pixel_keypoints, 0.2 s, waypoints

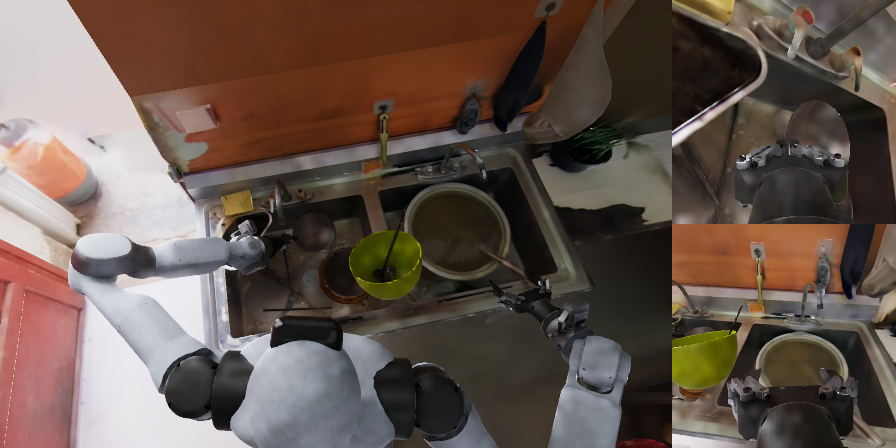R 436 132 1027, -25 -47 85, 95 -30 11, 90. L -138 51 1365, 40 -10 91, 79 -48 -39, 5. Camera 1409, -1 -41 -91

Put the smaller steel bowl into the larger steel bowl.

L441529498461520499458523496
